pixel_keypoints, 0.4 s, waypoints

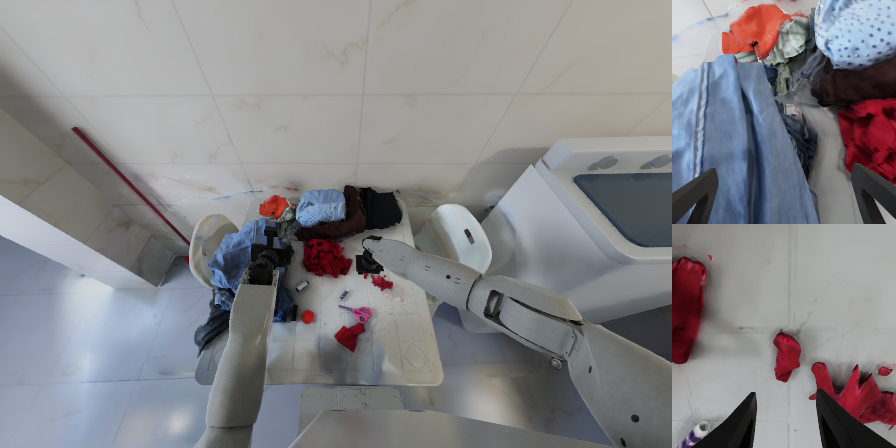R 127 196 944, 0 54 84, 100 0 0, 39. L -225 87 843, -8 -26 96, 99 9 10, 89. Base. Camera 930, -1 -59 -81

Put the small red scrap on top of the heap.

R535551504526569504537569504 L433555500453537500426534501 B500500500
